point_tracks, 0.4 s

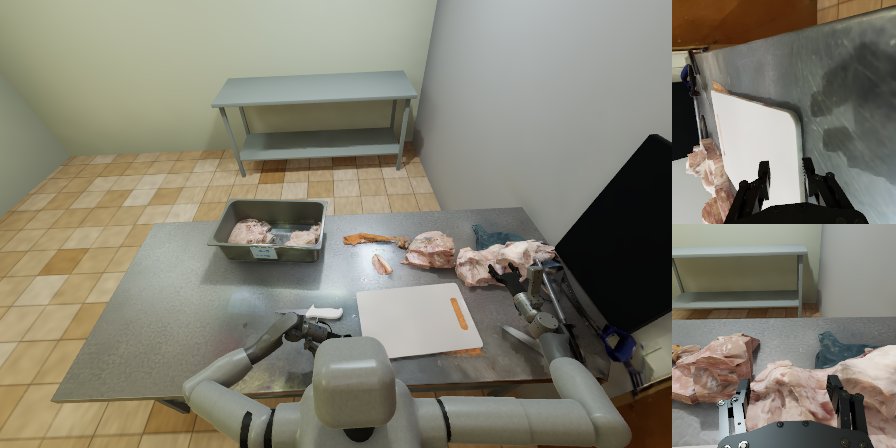R 643 165 1092, -8 -65 76, 100 -9 4, 72. L 79 462 1049, 88 40 27, -47 64 61, 32. Camera 1123, -3 -69 -72
0: (518.3, 291.8, 1.001)
1: (489.1, 267.3, 1.090)
2: (512.0, 265.2, 1.093)
10: (328.7, 337.9, 1.017)
11: (353.4, 349.6, 1.065)
12: (360.6, 344.5, 1.034)

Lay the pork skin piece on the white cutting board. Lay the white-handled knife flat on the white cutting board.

0: (502.7, 287.9, 1.018)
1: (473.5, 266.4, 1.112)
2: (495.8, 263.4, 1.118)
10: (320.2, 333.0, 0.998)
11: (346.0, 345.1, 1.045)
12: (352.8, 339.4, 1.015)
